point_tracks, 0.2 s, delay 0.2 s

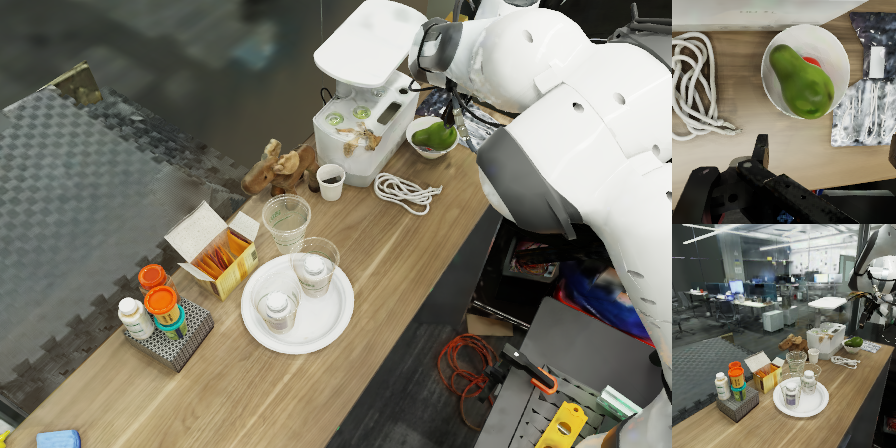R 253 -240 1150, -5 30 95, 58 -77 28, 82. Camera 978, 0 -59 -80
0: (475.8, 75.2, 1.035)
1: (446.0, 125.4, 1.136)
2: (471.4, 90.3, 1.164)

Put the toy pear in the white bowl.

0: (475.3, 73.2, 1.034)
1: (445.5, 123.8, 1.134)
2: (470.7, 88.9, 1.163)
